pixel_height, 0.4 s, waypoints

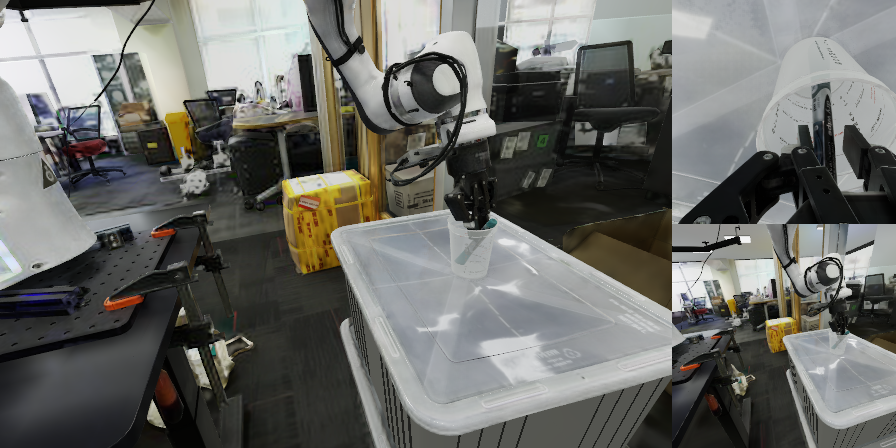R 248 287 560, 15 96 -21, 80 0 60, 30. Camera 380, -4 41 91, 100 9 0

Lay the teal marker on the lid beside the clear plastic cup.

R478230092501500500501
